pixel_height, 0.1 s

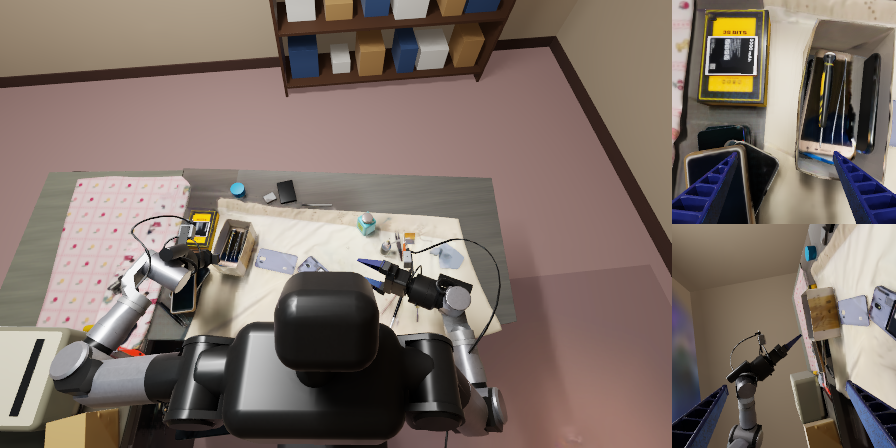R 72 1013 328, -88 12 46, 4 98 -17, 103. L -447 1105 408, 1 86 52, 100 0 -1, 85. Camera 1243, 0 90 43, 100 0 0

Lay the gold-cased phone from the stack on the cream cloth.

R361269230500500500501 L196261134501494501514
